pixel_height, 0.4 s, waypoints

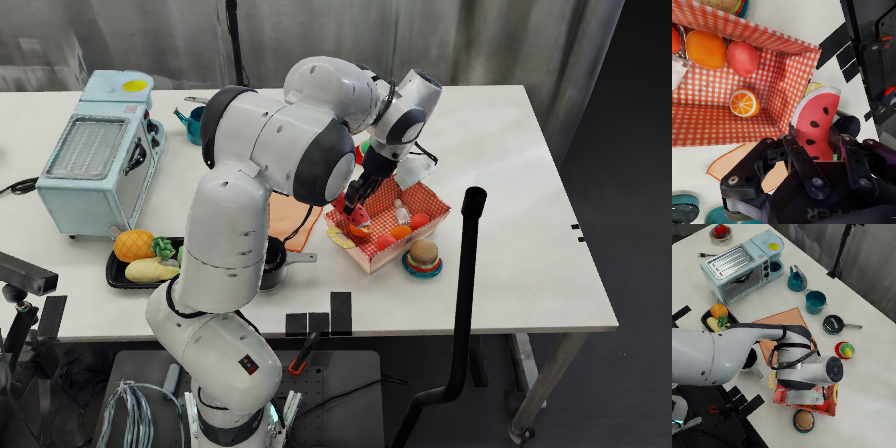R 44 983 902, -40 90 -17, -54 -38 -75, 43. Camera 1157, 0 76 65, 100 0 0

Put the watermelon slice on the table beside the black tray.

R313195227499500500460
